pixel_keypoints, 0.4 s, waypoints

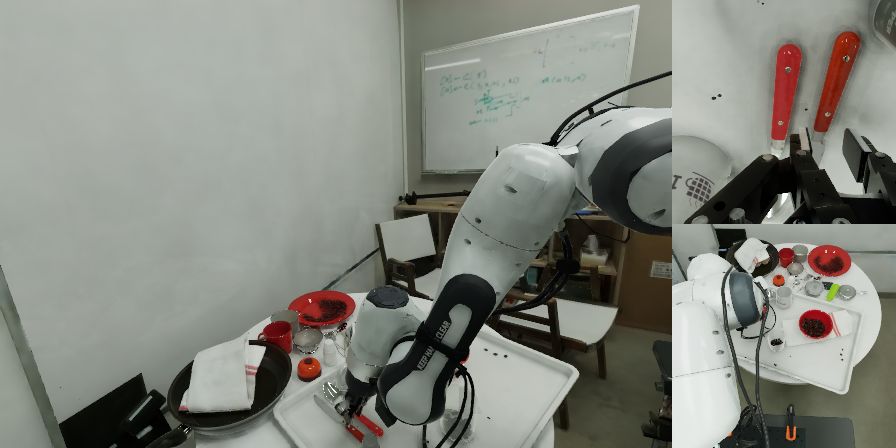R 36 421 716, -16 87 46, -68 25 -69, 27. Camera 639, -7 -96 -26

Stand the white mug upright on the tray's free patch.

R530647547525700536517726511
